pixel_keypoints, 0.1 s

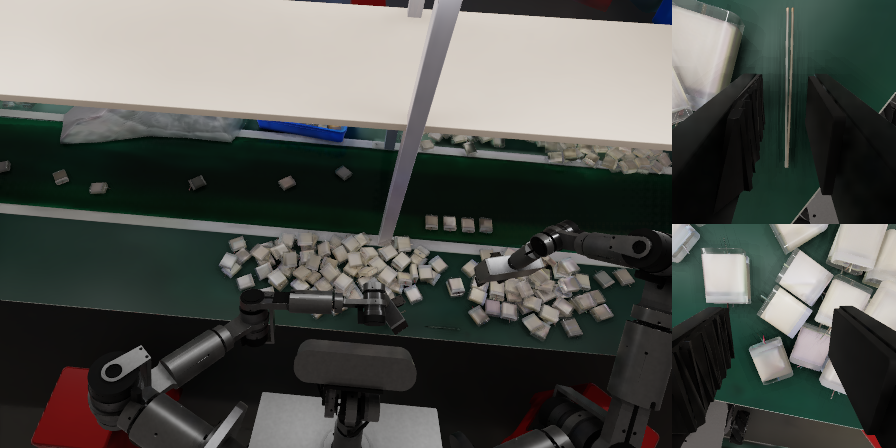R 436 158 1160, -4 38 92, 99 -13 10, 51. L 163 271 1210, 25 41 88, 51 72 -48, 22. Camera 1179, 2 -56 -83

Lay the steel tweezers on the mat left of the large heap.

R670565500641585500663580500 L549622500559642502553627499
